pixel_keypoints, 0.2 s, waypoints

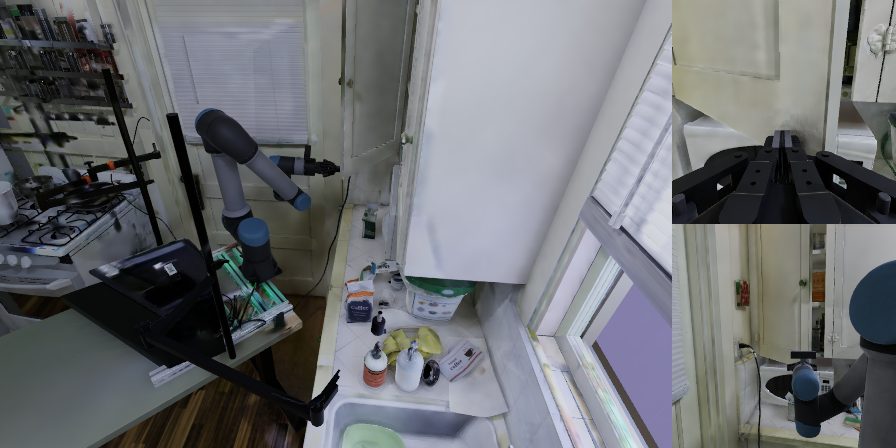R 19 -233 1517, 100 6 7, 2 58 -81, 1. Camera 1055, 0 -81 -58

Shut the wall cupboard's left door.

R495425467523429460524430466
